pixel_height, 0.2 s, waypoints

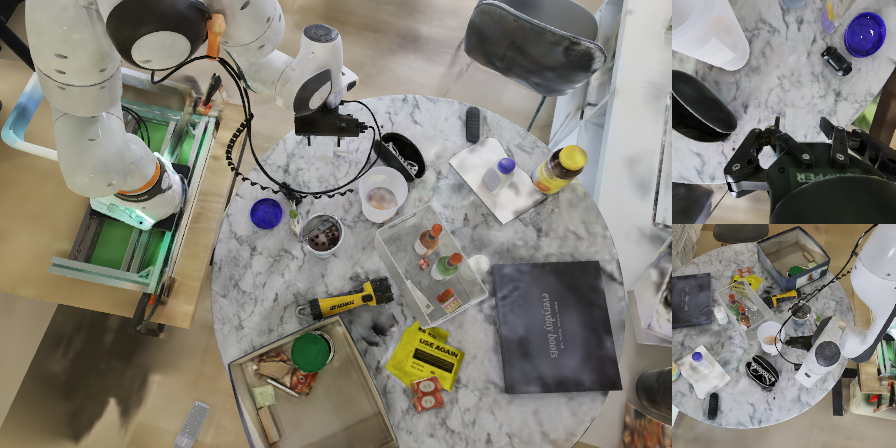R -30 1089 545, 0 98 -20, -100 1 3, 72. Camera 1166, 0 96 29, 100 0 0

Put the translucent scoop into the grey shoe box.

R324144074500500500500
